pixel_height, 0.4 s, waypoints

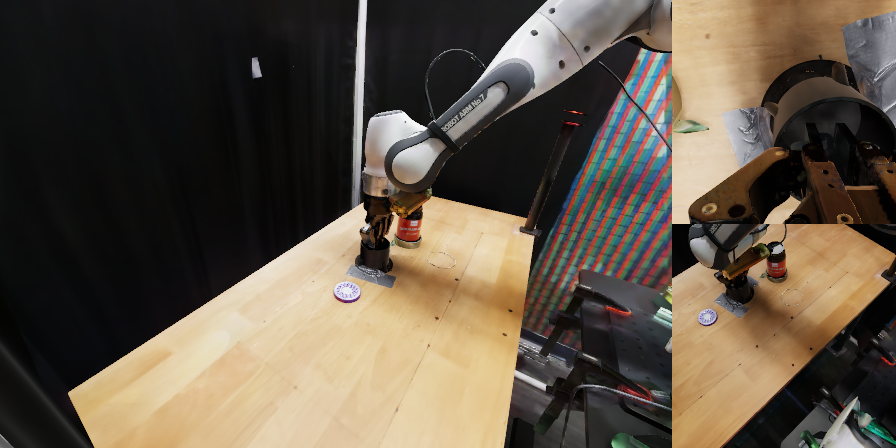R 112 412 621, 0 100 0, -64 0 -77, 18. Camera 460, 0 48 88, 100 -1 0

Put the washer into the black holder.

R375250042499499500486
